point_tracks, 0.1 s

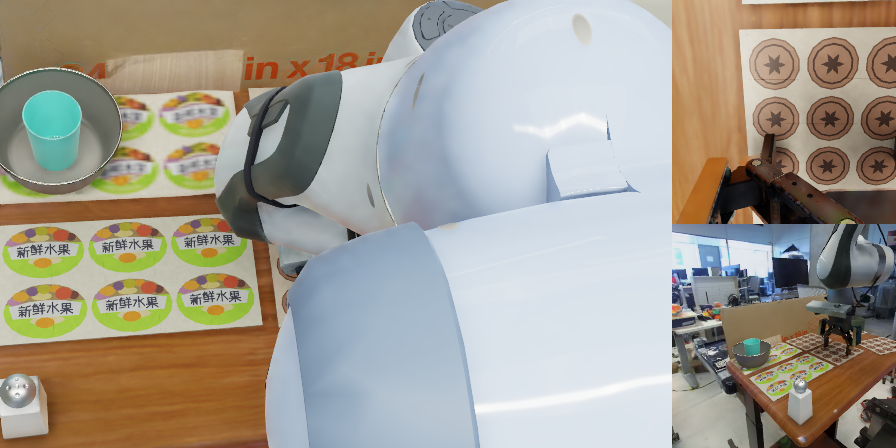R 16 31 963, -19 44 88, -16 -90 41, 85. Camera 861, 19 -43 -88
0: (384.4, 197.9, 0.857)
1: (363.4, 311.3, 0.941)
2: (344.6, 207.1, 0.984)

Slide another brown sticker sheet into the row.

0: (391.2, 190.1, 0.853)
1: (373.5, 307.3, 0.935)
2: (353.1, 204.2, 0.981)
